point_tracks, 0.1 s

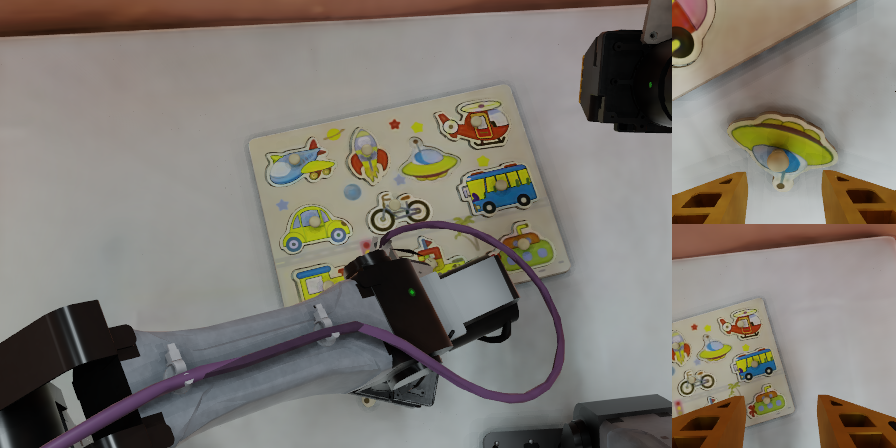R 227 -111 612, 3 -21 98, 100 4 -2, 33. L 39 141 770, 0 31 95, 98 21 -7, 33. Camera 810, 0 -31 -95
0: (697.7, 85.0, 0.494)
1: (598.2, 77.6, 0.612)
2: (667.8, 79.8, 0.611)
10: (383.3, 350.1, 0.656)
11: (403.9, 376.8, 0.768)
12: (349.5, 364.5, 0.772)

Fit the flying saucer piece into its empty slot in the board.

0: (696.3, 84.4, 0.496)
1: (597.5, 78.0, 0.614)
2: (668.0, 80.1, 0.612)
10: (378.2, 352.6, 0.670)
11: (399.9, 379.0, 0.782)
12: (345.5, 366.7, 0.786)
